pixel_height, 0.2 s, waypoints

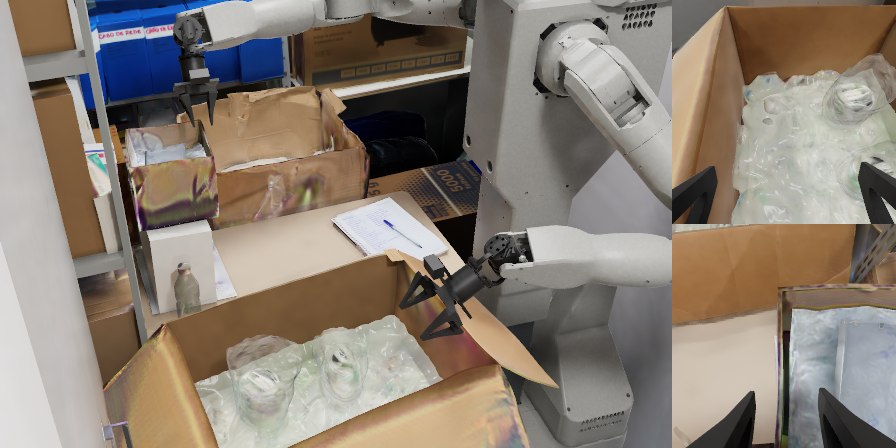R -312 953 1720, 17 80 -57, -95 -1 -30, 39. L 152 1090 1189, -81 50 -31, -36 -1 93, 89. Camera 1391, 0 59 81, 100 0 0

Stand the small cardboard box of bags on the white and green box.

R210107466495507497501 L415319301500500500499
